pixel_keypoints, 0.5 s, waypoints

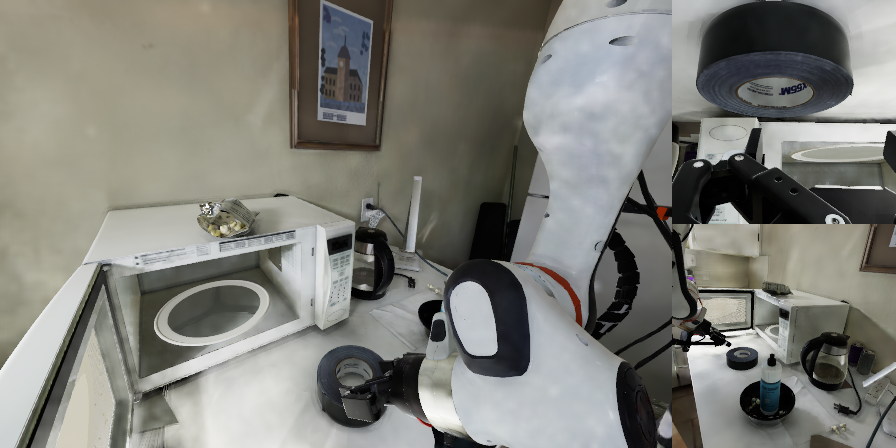R 47 273 452, -51 39 77, -80 13 -59, 88. Camera 502, 4 -95 -30

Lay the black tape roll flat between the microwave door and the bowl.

R569727499543699501497744500
